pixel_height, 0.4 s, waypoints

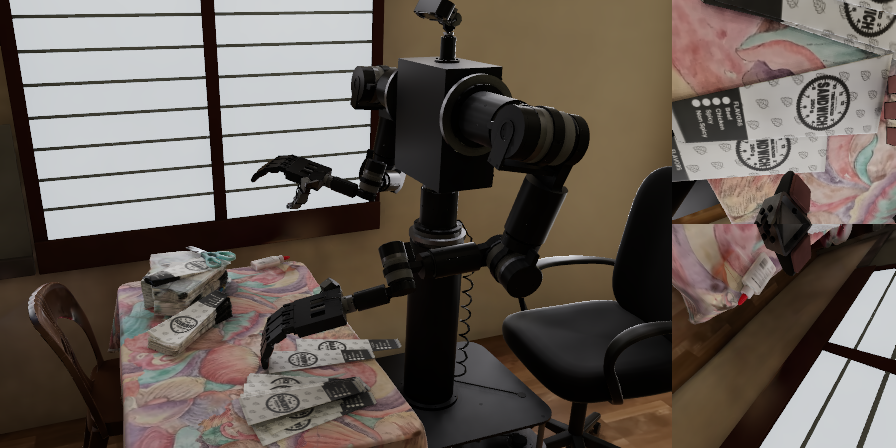R -179 718 2223, -87 38 -32, -35 0 94, 117, tips -37 84 167, 68 210 227, 65 238 202, 65 257 170. L -64 903 1583, -41 31 86, 55 -66 50, 117, tips -33 -92 163, 54 -217 211, 49 -244 186, 47 -261 153. Camera 957, 0 34 94, 100 0 0

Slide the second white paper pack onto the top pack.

Rt500500500i500500500m500500500r500500500 L316335053500501499499t500500500i500500500m500500500r499500500
